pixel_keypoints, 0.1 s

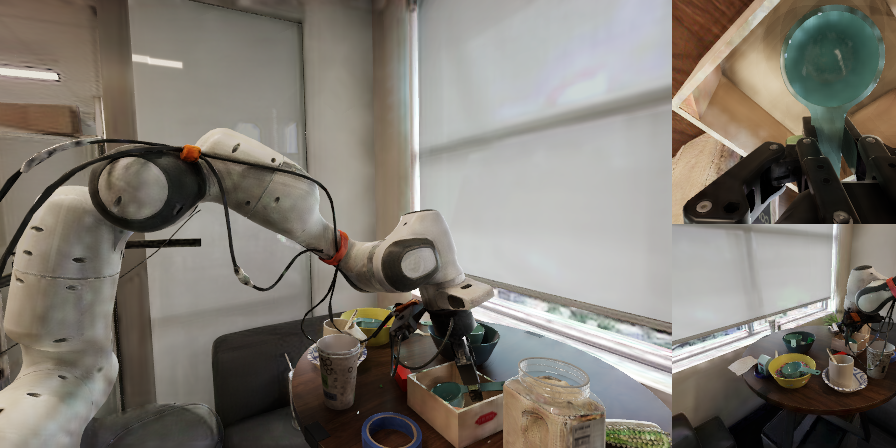R 257 308 608, 29 96 -3, 30 -6 95, 23. Camera 402, -2 -100 -6

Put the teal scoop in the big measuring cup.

R618628497638726515637718480
